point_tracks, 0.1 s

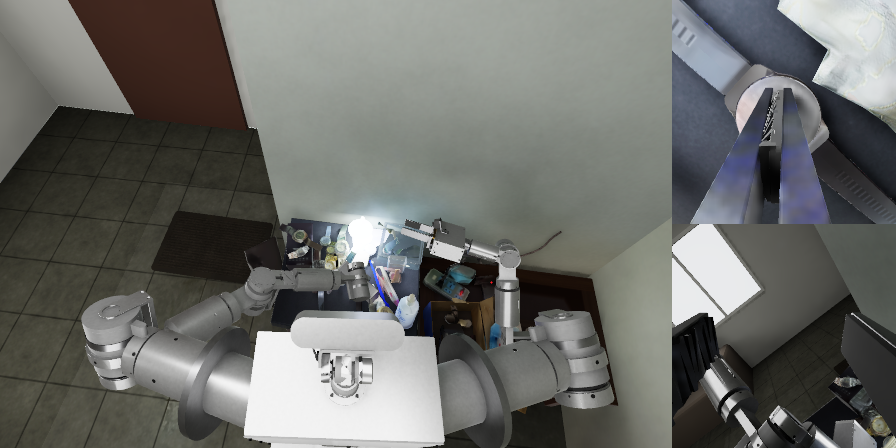R 214 10 1161, -93 -30 20, 31 -35 88, 60. L 95 270 1543, 10 43 90, 68 62 -38, 0. Camera 1486, 0 -52 -86
0: (447.2, 239.6, 1.136)
1: (405.5, 232.3, 1.126)
2: (409.4, 222.7, 1.196)
10: (358.5, 283.0, 1.435)
11: (361.8, 293.6, 1.539)
12: (358.2, 290.1, 1.547)

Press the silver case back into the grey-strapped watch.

0: (447.2, 239.6, 1.137)
1: (405.5, 232.4, 1.126)
2: (409.4, 222.7, 1.197)
10: (358.4, 283.3, 1.437)
11: (361.6, 293.8, 1.541)
12: (358.1, 290.4, 1.549)
